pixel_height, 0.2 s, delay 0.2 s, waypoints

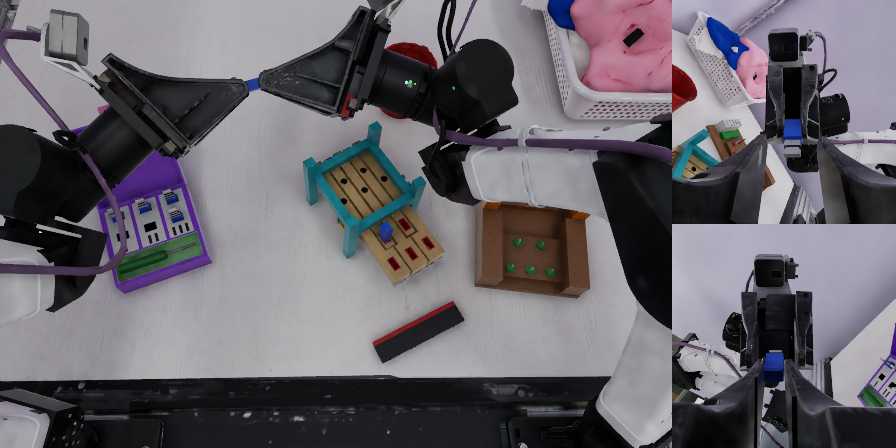R -57 419 340, -94 -30 18, -17 85 50, 14. L -99 420 325, 71 -23 66, 19 -85 -50, 38. Camera 699, 1 92 40, 100 -1 0

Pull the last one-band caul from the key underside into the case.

R274075281499500501486 L230089279500500500462
